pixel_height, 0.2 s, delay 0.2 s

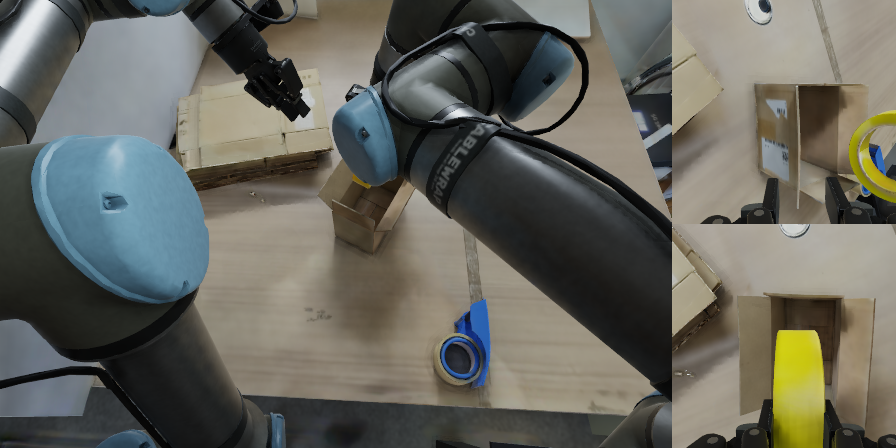R 44 510 402, -14 99 7, 87 16 -47, 32. L -101 539 503, 57 76 -31, 67 -65 -37, 34. Camera 788, -5 89 44, 100 5 0

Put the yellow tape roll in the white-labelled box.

R374158230491500484468 L295111247500500500501
